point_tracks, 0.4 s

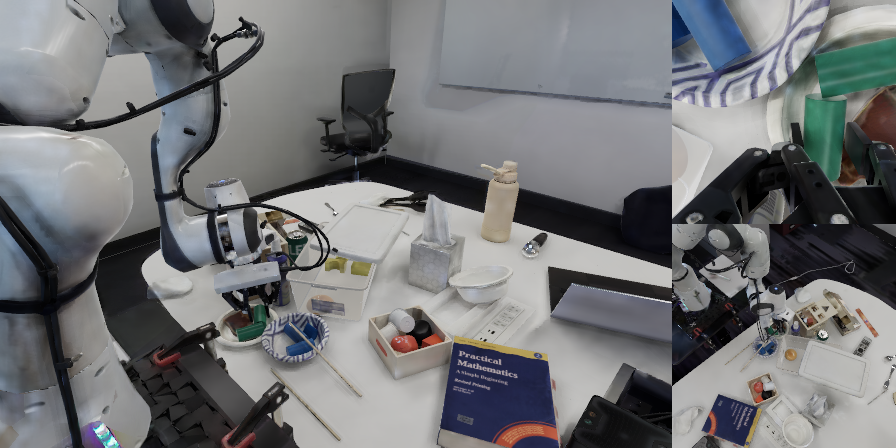R -184 217 976, 14 88 46, -97 21 -11, 37. Camera 649, -2 -90 -44
0: (247.8, 273.2, 0.921)
1: (271.3, 311.4, 0.979)
2: (247.7, 316.9, 0.973)

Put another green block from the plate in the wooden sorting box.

0: (247.6, 273.1, 0.922)
1: (263.5, 313.1, 0.978)
2: (255.3, 315.0, 0.976)
